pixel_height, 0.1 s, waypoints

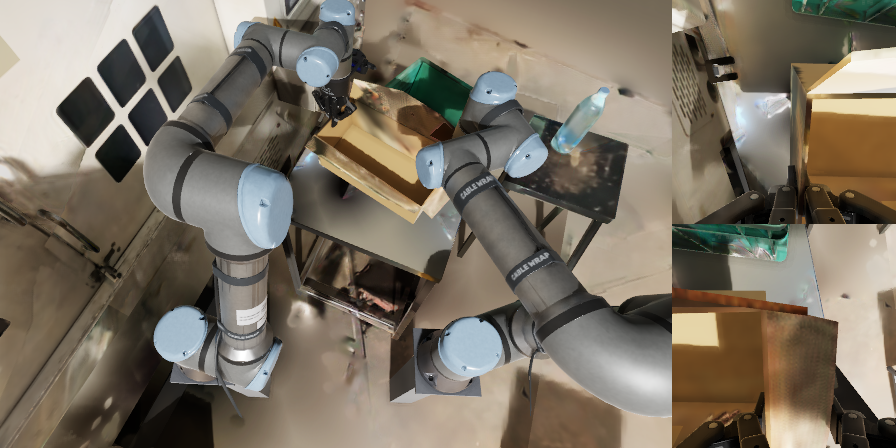R 279 852 545, -4 100 -6, 80 0 -60, 50. L -5 855 760, -3 100 -8, 81 -2 -59, 5. Camera 1089, 0 89 46, 100 0 0

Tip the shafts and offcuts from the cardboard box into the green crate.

R434211142490499509461 L328149138490501510495
